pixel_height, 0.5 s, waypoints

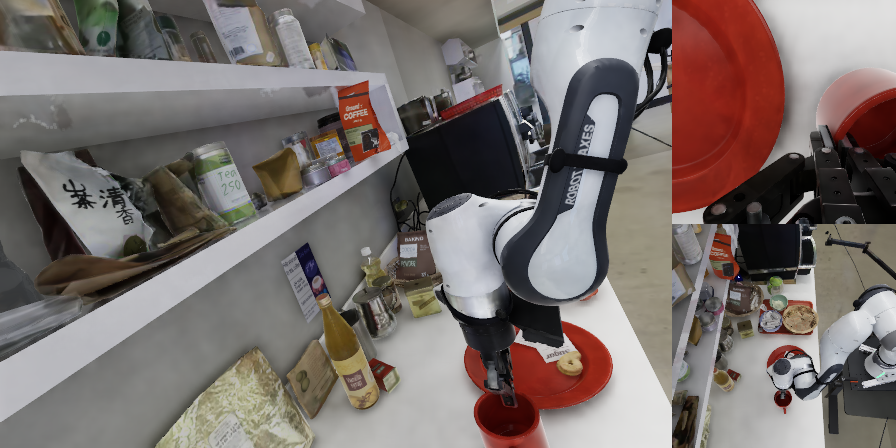R 122 473 454, 0 100 -2, -50 -2 -86, 6. Camera 548, -8 21 97, 93 36 0

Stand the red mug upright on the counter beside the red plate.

R504401065501501500494
